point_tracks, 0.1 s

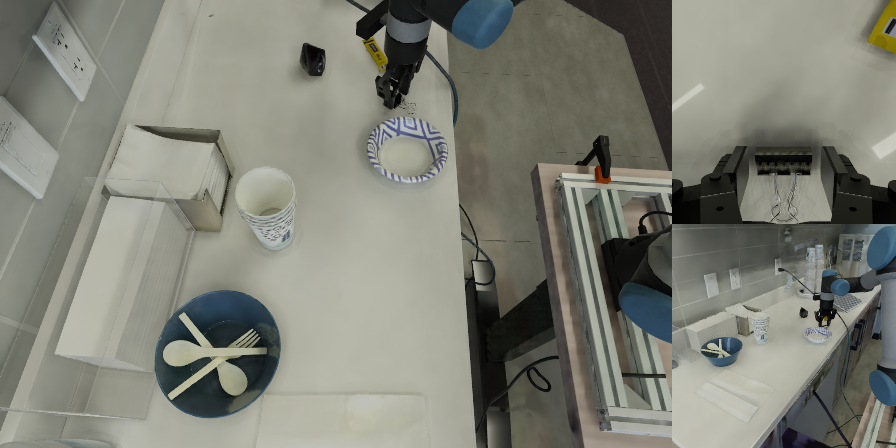R 125 -266 880, 0 46 89, 64 -68 35, 43. Camera 685, 0 -46 -89
0: (404.9, 45.4, 0.774)
1: (387.6, 102.8, 0.869)
2: (405.9, 85.1, 0.891)

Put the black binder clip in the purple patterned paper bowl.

0: (404.9, 45.6, 0.774)
1: (388.2, 102.4, 0.871)
2: (405.3, 85.8, 0.891)
